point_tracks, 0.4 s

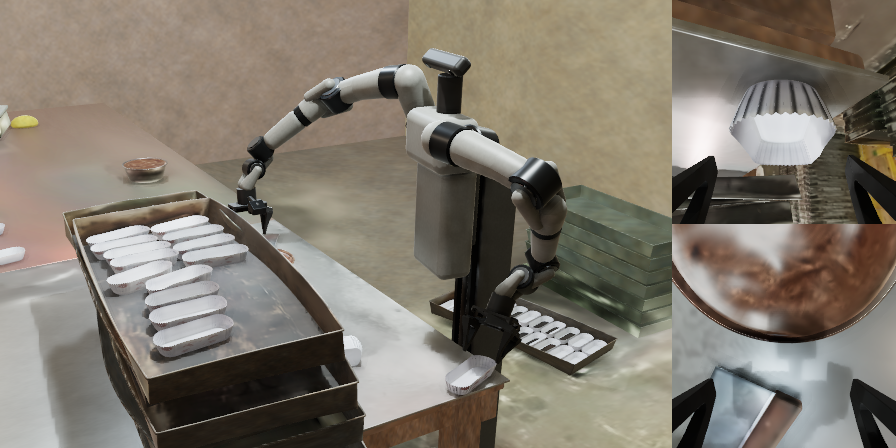R -255 26 2270, 6 97 22, -90 15 -41, 86. L 329 288 1721, -40 90 -16, 76 23 -60, 81. Camera 914, 0 -94 -34
0: (246.5, 192.9, 2.244)
1: (266.8, 230.0, 2.292)
2: (232.9, 235.5, 2.248)
10: (501.8, 303.1, 1.740)
11: (502.2, 359.7, 1.690)
12: (462.9, 344.8, 1.751)

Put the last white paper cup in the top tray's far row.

0: (246.5, 193.0, 2.244)
1: (267.0, 230.0, 2.292)
2: (232.8, 235.5, 2.248)
10: (501.4, 308.5, 1.745)
11: (502.4, 365.1, 1.695)
12: (462.6, 350.2, 1.756)
